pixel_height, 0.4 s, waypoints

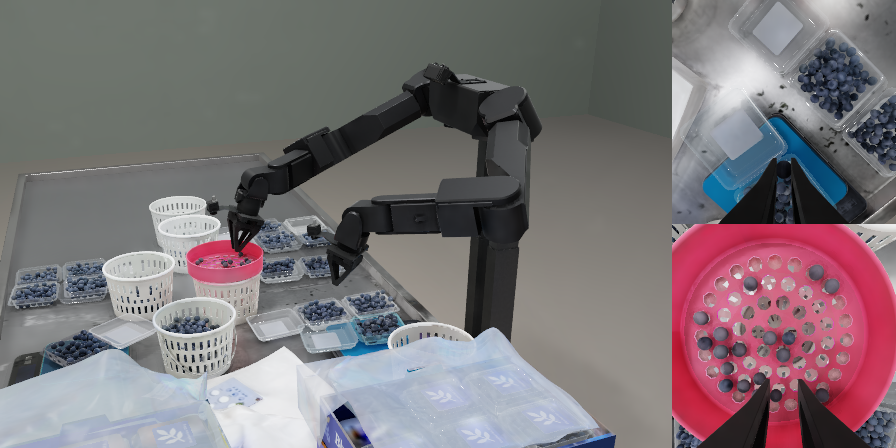R -249 683 1708, -29 94 -14, -43 1 91, 21. L 3 697 1536, -28 95 11, 42 1 91, 10. Camera 858, 0 34 94, 100 0 0

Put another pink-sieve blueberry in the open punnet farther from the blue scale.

R236245178501501501502 L379300134502505500499
